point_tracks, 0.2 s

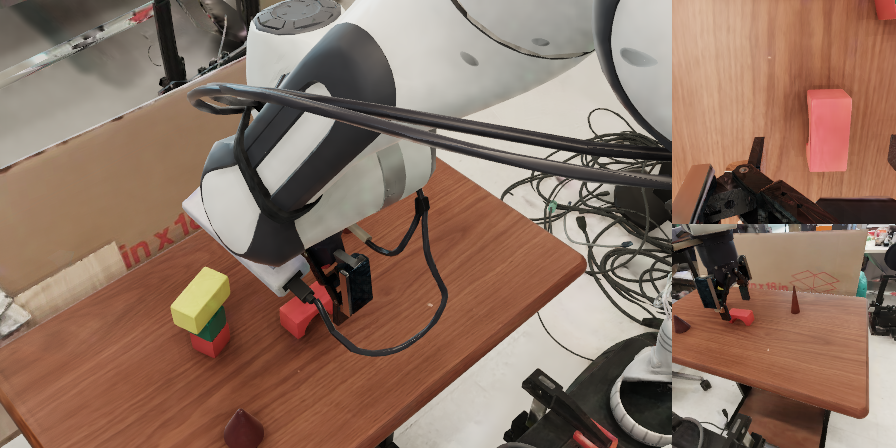R -25 76 886, 1 69 72, -69 -52 51, 88. Camera 730, 0 -70 -72
0: (308.8, 216.4, 0.800)
1: (348.1, 324.9, 0.859)
2: (279.3, 267.9, 0.914)

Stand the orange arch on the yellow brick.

0: (308.2, 217.1, 0.802)
1: (346.4, 325.9, 0.861)
2: (277.6, 269.0, 0.915)
